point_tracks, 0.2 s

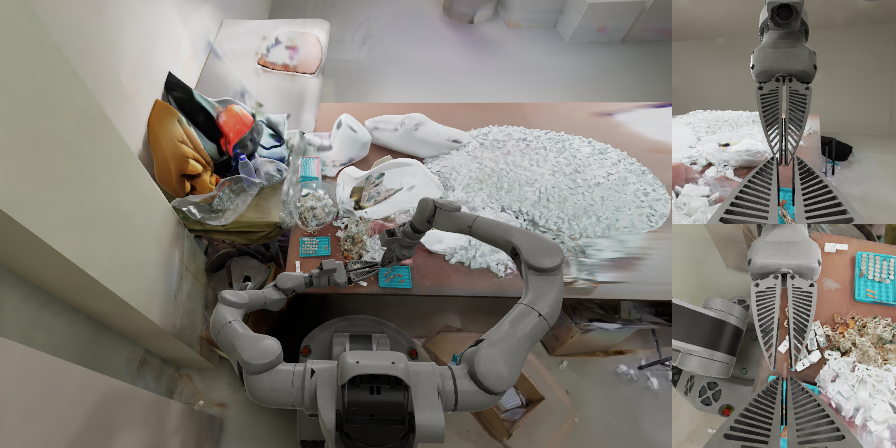R 179 153 1305, -34 59 73, -20 -80 56, 3. L 147 162 1303, 98 -17 8, 19 80 -57, 16. Camera 1296, -3 -57 -82
0: (399.3, 247.5, 1.218)
1: (384.9, 267.6, 1.299)
2: (383.2, 262.3, 1.311)
10: (343.9, 273.4, 1.293)
11: (376.6, 271.6, 1.293)
12: (374.2, 263.3, 1.313)

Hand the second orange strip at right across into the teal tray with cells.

0: (399.3, 247.4, 1.218)
1: (384.8, 267.4, 1.299)
2: (383.3, 262.4, 1.311)
10: (343.9, 272.7, 1.295)
11: (376.4, 270.2, 1.297)
12: (374.4, 263.3, 1.314)
